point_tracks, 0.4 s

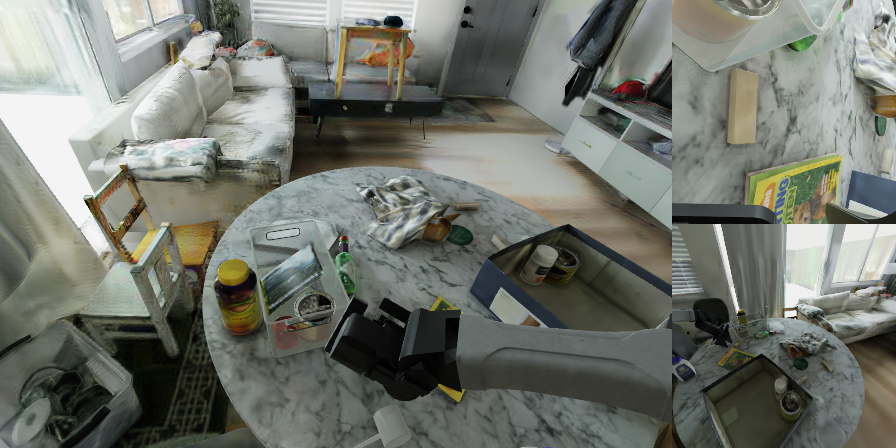R 135 225 590, 6 7 100, 49 -87 3, 74. Camera 604, 6 -78 -63
0: (423.8, 373.4, 0.470)
1: (397.5, 370.3, 0.588)
2: (422.5, 324.7, 0.591)

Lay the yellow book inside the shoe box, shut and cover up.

0: (422.4, 371.4, 0.483)
1: (396.6, 369.9, 0.600)
2: (420.7, 324.9, 0.604)
